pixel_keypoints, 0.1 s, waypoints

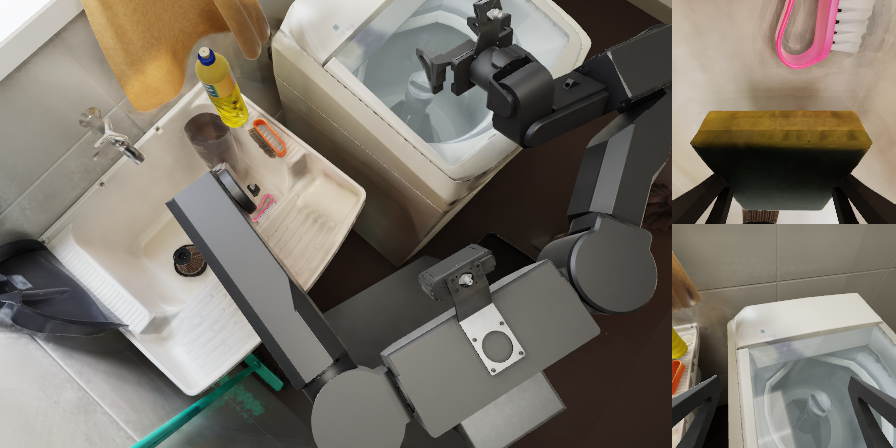R 181 -303 689, -48 -68 55, 85 -53 9, 99. L -283 12 1097, -19 46 87, 75 64 -17, 70. Base. Camera 1127, 0 -25 -97

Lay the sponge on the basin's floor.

R661277501 L390473506403522505381492504 B500500500
